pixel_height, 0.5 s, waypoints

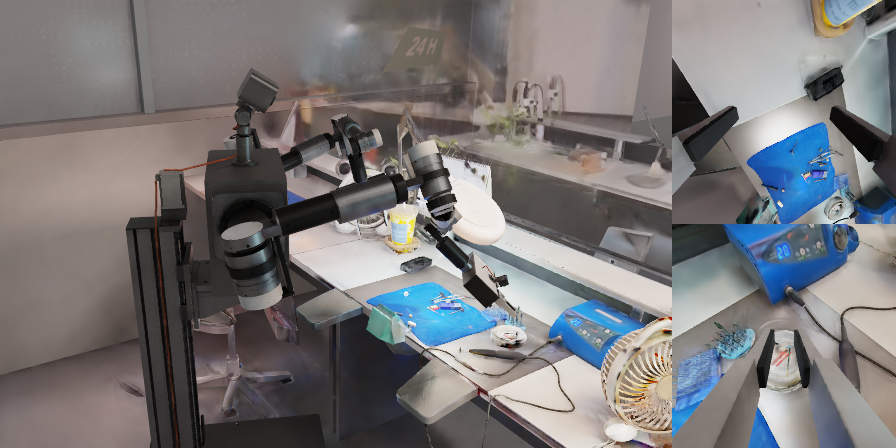R 451 772 1469, 71 69 -10, -15 1 -99, 16. L 113 685 1853, 22 93 28, 94 -28 18, 82. Base. Camera 861, 0 34 94, 100 0 0

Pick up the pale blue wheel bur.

R511310089500500500501 L399278059516557519499 B500500501
